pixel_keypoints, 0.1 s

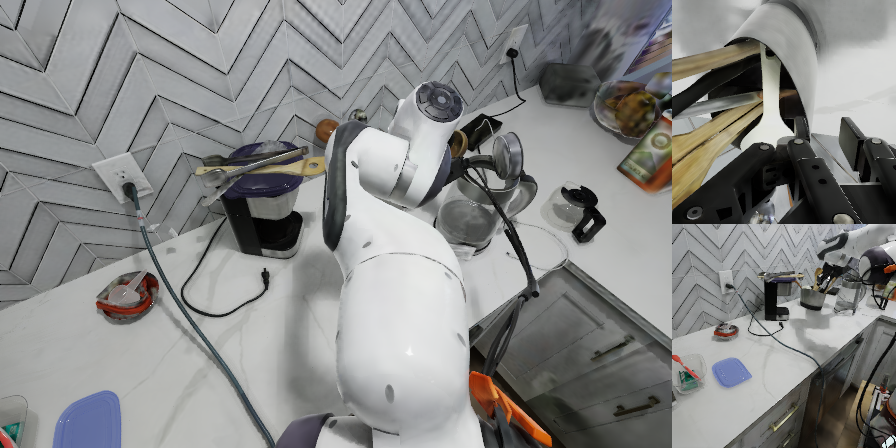R 117 -116 793, -7 16 98, -85 50 -15, 29. Camera 761, 0 -63 -78

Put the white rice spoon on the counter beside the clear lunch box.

R562395507558415507538432504
